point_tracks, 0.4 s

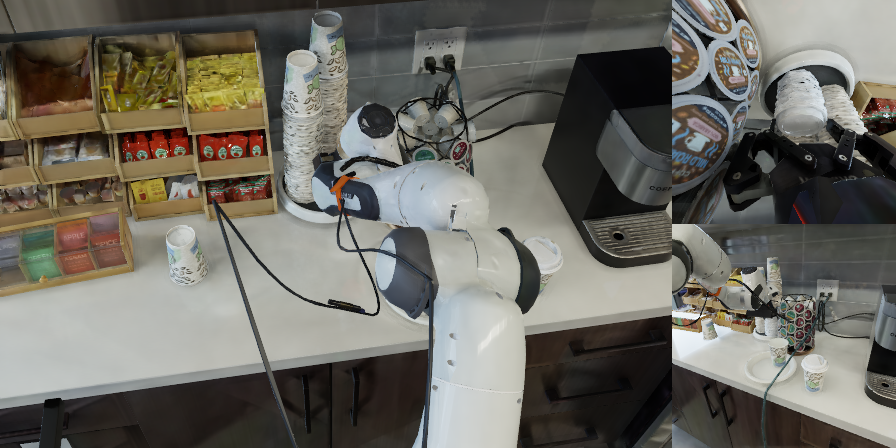R 16 -134 1490, -16 14 98, -96 20 -18, 88. Camera 1138, 0 -67 -74
0: (353.0, 151.9, 1.373)
1: (366.0, 160.5, 1.500)
2: (320.1, 169.3, 1.480)

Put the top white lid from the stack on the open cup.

0: (353.5, 151.5, 1.371)
1: (355.8, 162.4, 1.493)
2: (331.5, 167.0, 1.483)
